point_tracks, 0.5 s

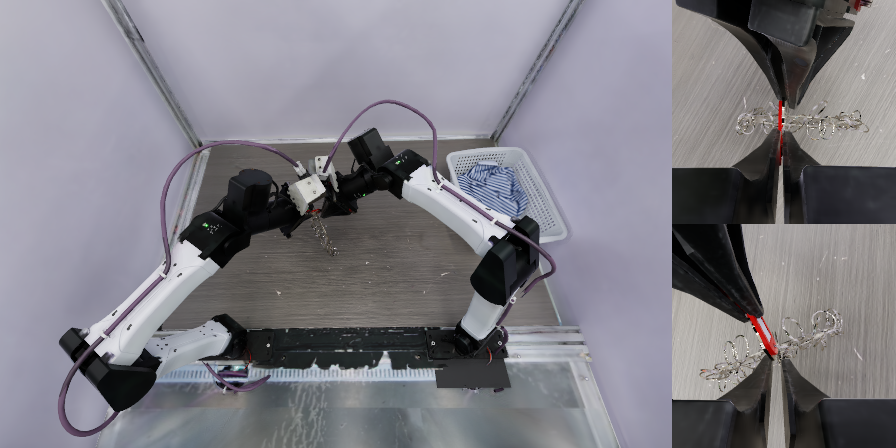R -29 -30 735, -83 36 42, -12 -86 49, 8. L -64 -26 697, 68 -22 70, 51 83 -24, 3. Camera 856, -3 -49 -87
0: (366.7, 191.7, 0.684)
1: (324.9, 216.5, 0.728)
2: (323.7, 206.9, 0.742)
10: (265.3, 224.3, 0.613)
11: (311.3, 216.9, 0.694)
12: (306.3, 208.7, 0.700)

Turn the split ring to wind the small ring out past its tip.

0: (372.0, 201.4, 0.720)
1: (326.0, 219.5, 0.735)
2: (324.7, 209.9, 0.749)
10: (265.2, 225.2, 0.615)
11: (310.6, 217.4, 0.697)
12: (306.4, 210.4, 0.702)
